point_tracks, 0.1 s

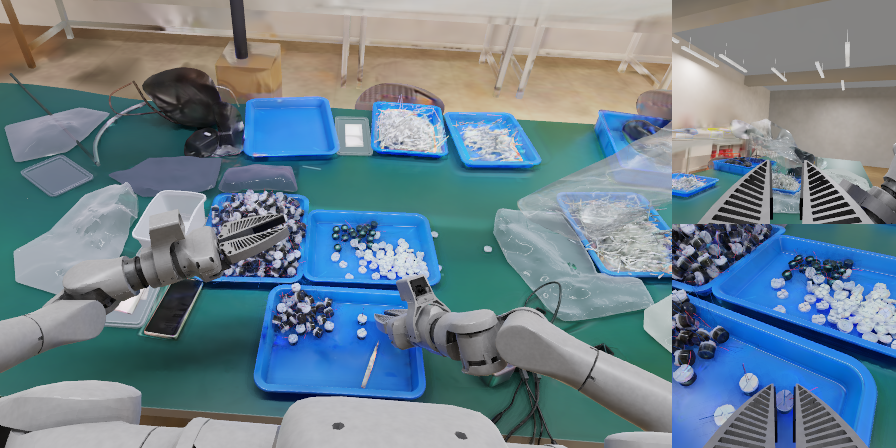R 103 201 1018, -33 8 94, 91 -25 34, 17. L -103 5 843, 95 -31 9, 27 61 -74, 28. Camera 852, 4 -75 -66
0: (409.8, 323.3, 0.905)
1: (376.1, 319.6, 1.011)
2: (390.9, 314.3, 1.024)
10: (213.6, 247.9, 0.832)
11: (281.2, 235.1, 0.825)
12: (276.3, 218.7, 0.861)

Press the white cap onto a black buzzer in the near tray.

0: (409.9, 323.3, 0.904)
1: (377.7, 319.1, 1.013)
2: (389.5, 314.9, 1.022)
10: (213.7, 247.9, 0.832)
11: (281.4, 235.4, 0.825)
12: (276.4, 218.7, 0.861)
